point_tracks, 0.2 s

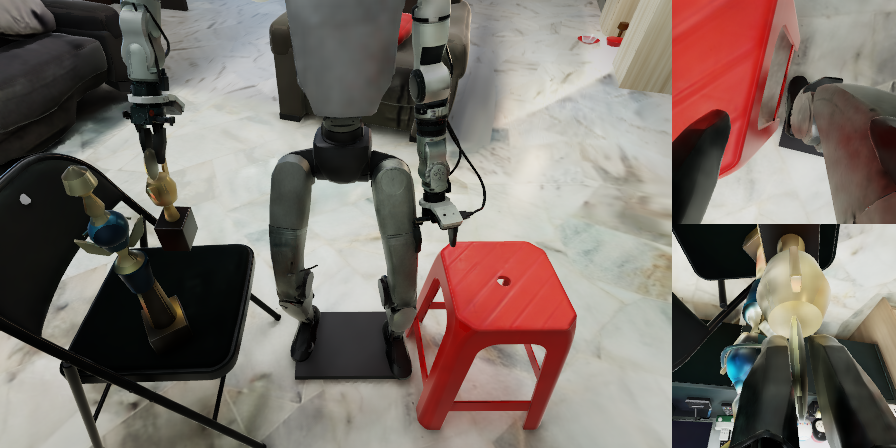R -340 -125 774, -7 94 34, 99 11 -10, 10. L 230 46 965, 10 93 36, -97 17 -16, 75. Camera 798, -1 -73 -68
0: (148.0, 89.6, 0.733)
1: (145.9, 156.3, 0.775)
2: (161.1, 157.8, 0.773)
10: (434.3, 194.7, 0.922)
11: (415.9, 247.6, 0.957)
12: (454.2, 240.3, 0.972)

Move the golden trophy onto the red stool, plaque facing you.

0: (150.1, 93.7, 0.734)
1: (150.7, 160.5, 0.776)
2: (160.9, 161.4, 0.774)
